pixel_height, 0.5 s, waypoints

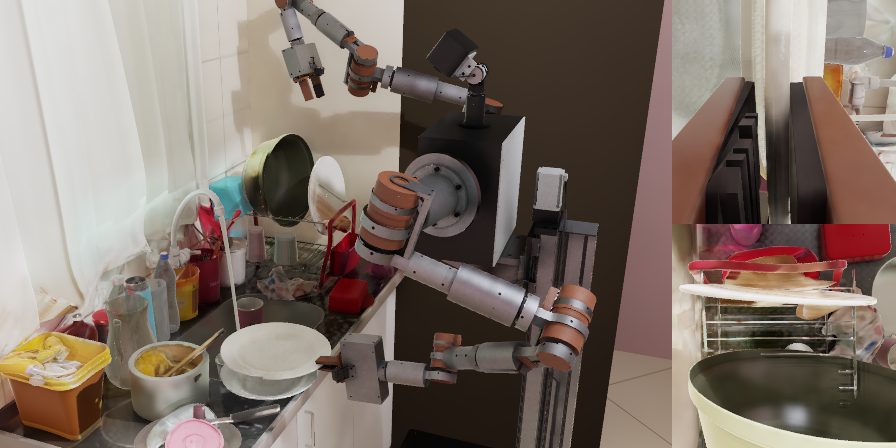R -64 394 2187, 31 93 -17, -38 -5 -92, 71. L -28 869 1467, -88 15 45, -13 -99 7, 6. Camera 953, 0 34 94, 100 0 0

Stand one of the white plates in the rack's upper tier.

R314094559500500500501 L336328121493536515494
